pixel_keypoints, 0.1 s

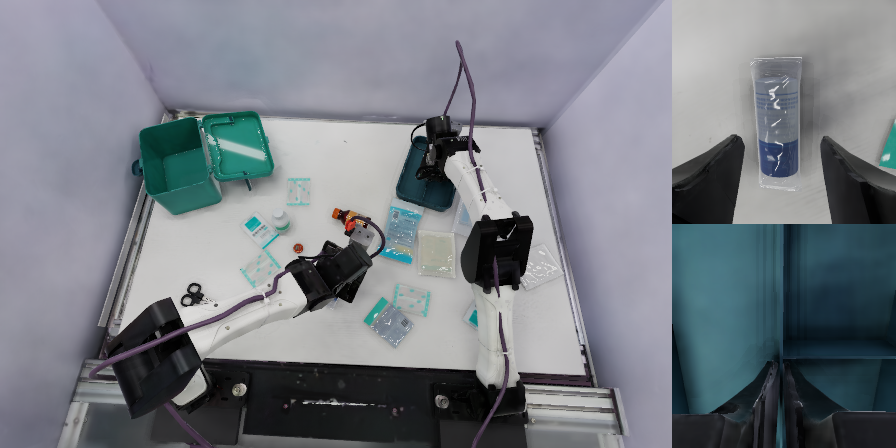R 265 -136 974, 18 -6 98, 93 33 -15, 2. L 8 128 816, 25 -9 97, 88 44 -18, 56. Camera 866, 0 -39 -92

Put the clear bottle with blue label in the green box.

R597423500590428499596429501 L489606544517597538487573538
